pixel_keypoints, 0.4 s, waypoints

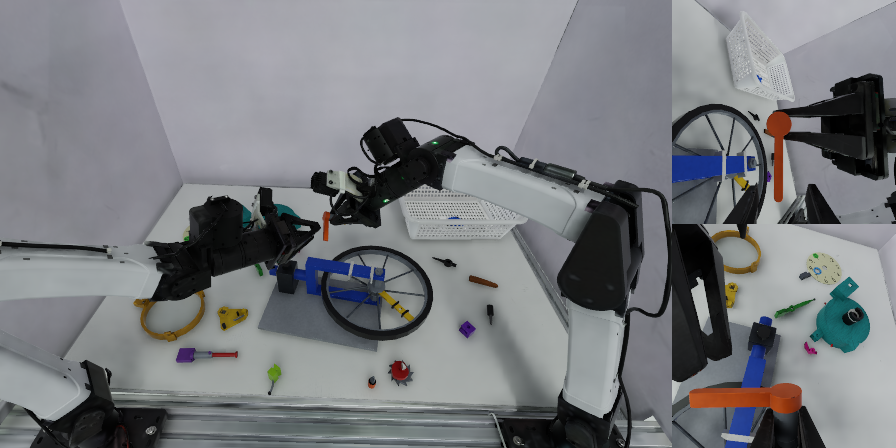R 0 -14 661, -70 40 59, 0 -83 56, 15. L -49 16 618, 79 -21 58, 42 -51 -75, 25. Camera 666, 2 -75 -66

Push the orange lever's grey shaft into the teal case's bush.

R546449500500496507500484494 L435526535493496538485511529
